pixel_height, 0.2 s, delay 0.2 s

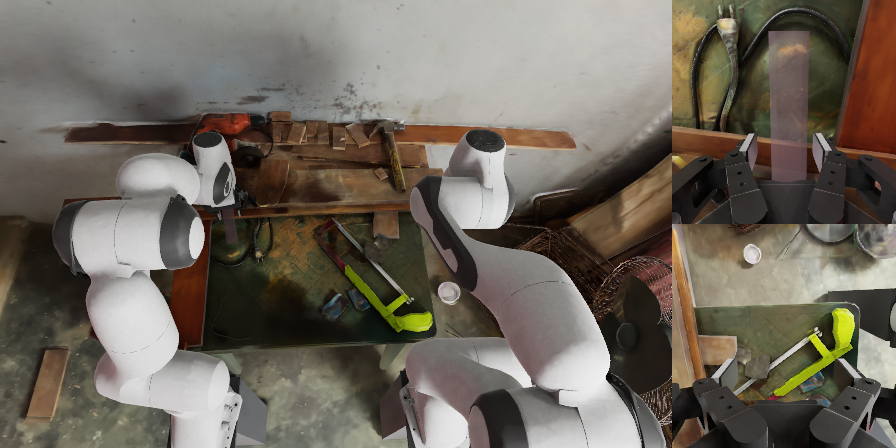R 274 884 517, -1 100 2, 0 2 -100, 85. L -318 1097 689, -4 100 -3, -97 -5 -24, 51. Camera 1196, 1 86 51, 100 -2 0

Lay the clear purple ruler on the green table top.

L228214096500500499501
